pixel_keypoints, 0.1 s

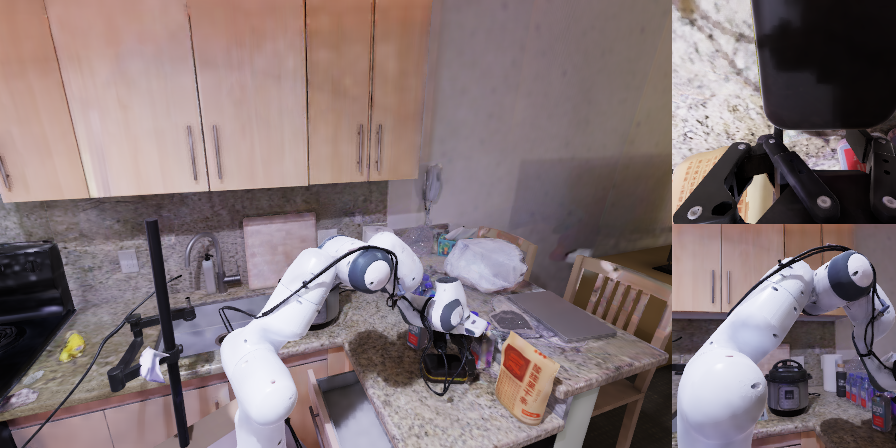R 458 498 1097, 29 93 24, 6 -27 96, 60. Camera 836, 0 -96 -29

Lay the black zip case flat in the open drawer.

R616672504625725512619702502
